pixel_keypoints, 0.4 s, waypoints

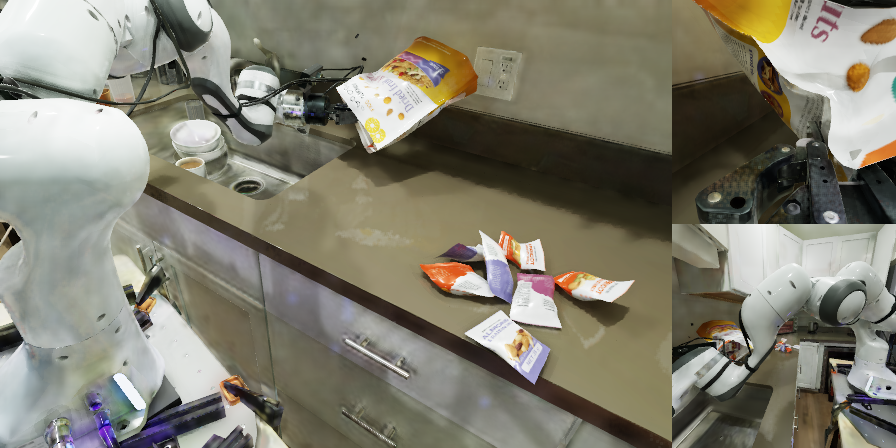R 90 -267 1041, 98 13 -16, -20 48 -85, 5. Camera 493, 1 -82 -58

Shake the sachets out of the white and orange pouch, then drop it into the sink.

R500328500548332501548338510
